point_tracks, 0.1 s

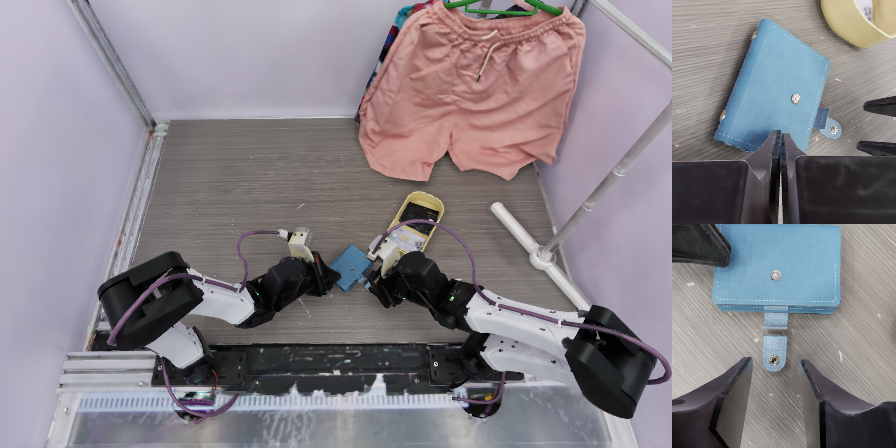R 96 137 956, -61 -16 78, 65 -66 37, 36. L -3 120 977, 62 -35 70, 74 -2 -67, 0. Camera 949, -2 -50 -87
0: (415.8, 297.7, 0.862)
1: (369.6, 291.1, 0.946)
2: (384.4, 273.9, 0.966)
10: (300.8, 298.1, 0.893)
11: (338.0, 274.4, 0.970)
12: (331.8, 273.8, 0.984)

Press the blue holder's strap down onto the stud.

0: (413.7, 300.1, 0.874)
1: (368.5, 292.7, 0.958)
2: (383.2, 276.2, 0.978)
10: (301.2, 300.5, 0.900)
11: (338.1, 276.9, 0.978)
12: (331.9, 276.3, 0.991)
